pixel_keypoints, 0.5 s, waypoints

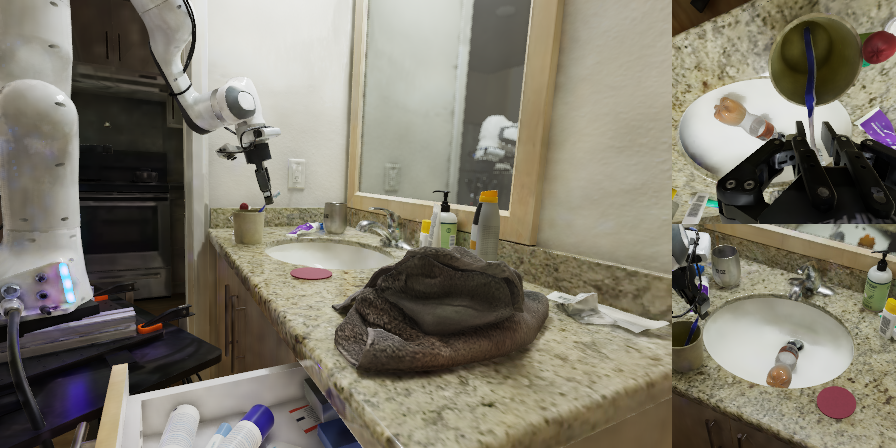R -199 -70 1085, 21 96 15, -11 -13 99, 24. Camera 216, 4 -99 -14

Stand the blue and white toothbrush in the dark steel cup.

R425400497434460509434460487
